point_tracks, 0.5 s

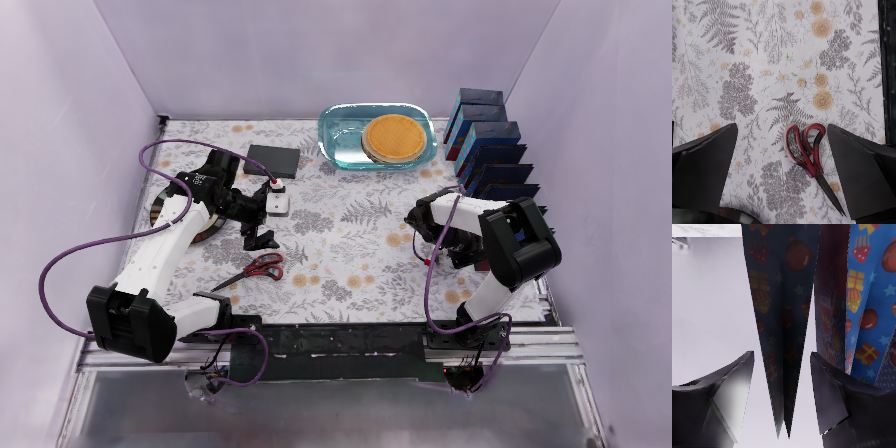R 399 49 919, 84 25 48, -1 -88 48, 52. L -132 7 855, 76 27 59, -3 93 -38, 88. Camera 942, 1 -49 -87
0: (464.9, 232.2, 0.861)
1: (500.8, 257.3, 0.901)
2: (494.2, 231.0, 0.936)
10: (230.3, 212.1, 0.784)
11: (276.6, 249.2, 0.834)
12: (280.7, 205.7, 0.875)

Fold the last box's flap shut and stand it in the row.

0: (454.7, 233.5, 0.843)
1: (491.9, 256.2, 0.888)
2: (484.4, 229.1, 0.921)
10: (230.3, 212.1, 0.784)
11: (276.6, 249.3, 0.835)
12: (280.8, 205.9, 0.875)
